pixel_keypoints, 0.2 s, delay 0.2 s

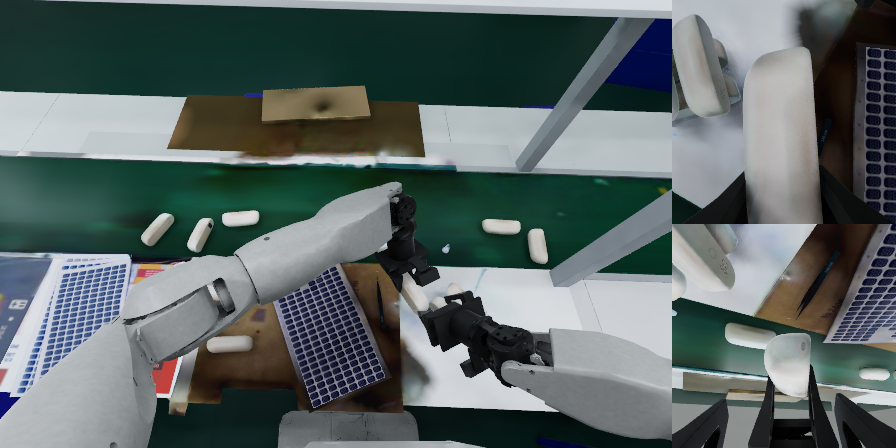R 205 175 687, -26 -8 96, -91 36 -22, 65. L 161 137 767, 20 83 52, -90 36 -24, 38. Base. Head 0 60. Camera 874, 1 -50 -86

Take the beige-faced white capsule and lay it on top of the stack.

R636659500616612501579639499 L567524496563593498580581494
